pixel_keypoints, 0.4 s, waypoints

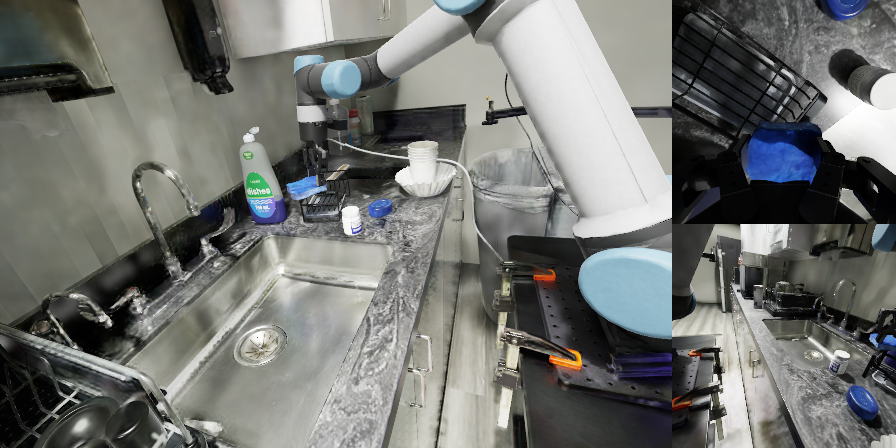R -55 -123 903, 4 92 39, 40 34 -85, 54. Camera 574, -15 -88 -46

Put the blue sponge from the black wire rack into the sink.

R447414286450488284454496314
